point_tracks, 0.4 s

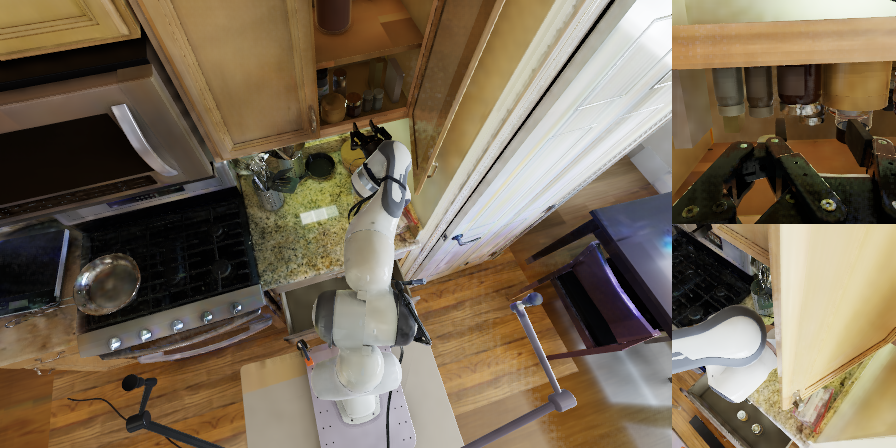R 91 -336 1088, -27 -83 49, -96 22 -17, 54. Camera 1400, 0 -44 -90
0: (374.7, 150.2, 1.030)
1: (373.2, 123.0, 1.095)
2: (352.5, 126.6, 1.082)

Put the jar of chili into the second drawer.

0: (375.5, 146.3, 1.040)
1: (373.7, 118.2, 1.100)
2: (353.1, 122.9, 1.090)
